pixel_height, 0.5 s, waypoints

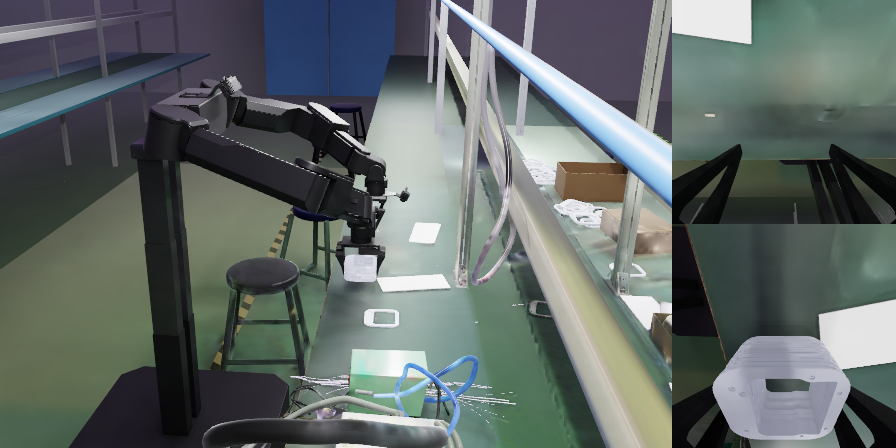R 67 760 1709, 0 100 0, 100 0 -8, 86. L 121 724 2014, -2 100 0, -11 0 -99, 99. Camera 809, 0 34 94, 100 0 0

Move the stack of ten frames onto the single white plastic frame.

R378295049500502500488 L375221085500500500501
